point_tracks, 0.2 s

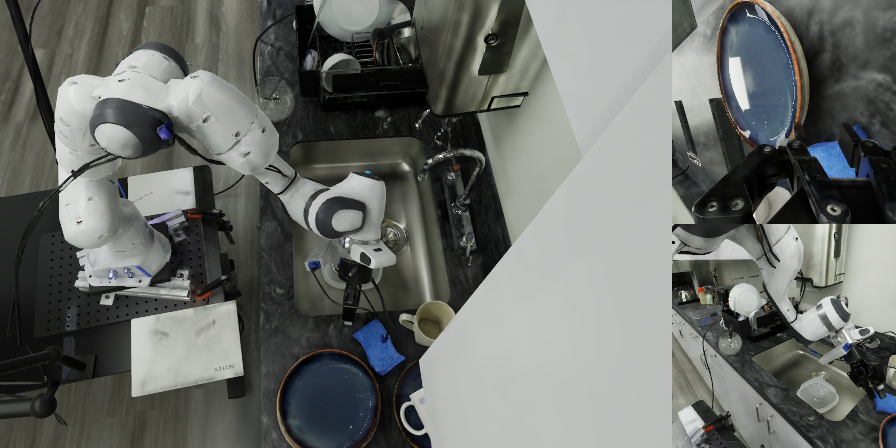R 28 228 1089, -11 95 28, 13 -26 96, 35. Camera 1152, 1 -45 -89
0: (355.0, 275.8, 1.055)
1: (347.2, 330.6, 1.062)
2: (349.8, 319.4, 1.115)

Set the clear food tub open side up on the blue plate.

0: (353.2, 276.7, 1.054)
1: (345.1, 331.3, 1.063)
2: (347.7, 319.8, 1.115)
